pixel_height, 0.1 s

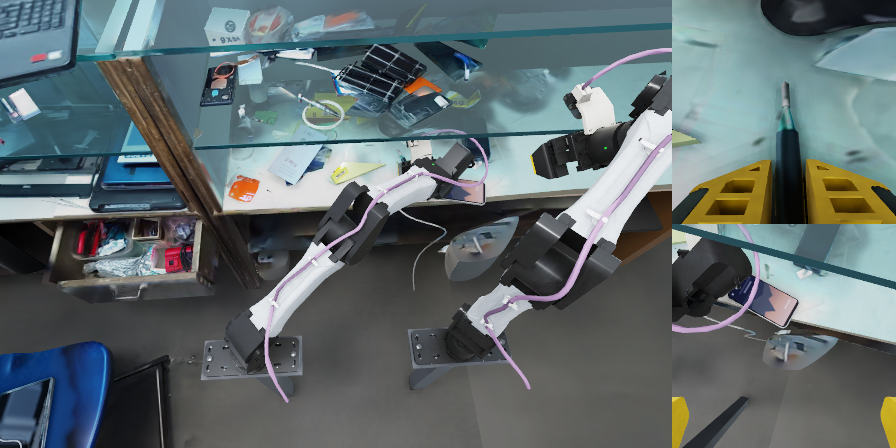R 396 558 452, -18 84 51, 95 0 32, 93. L 176 847 655, -26 56 79, 96 3 29, 13. Camera 1261, -2 87 49, 100 2 0

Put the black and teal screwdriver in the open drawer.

R563154703500500500500 L411167459510495496487
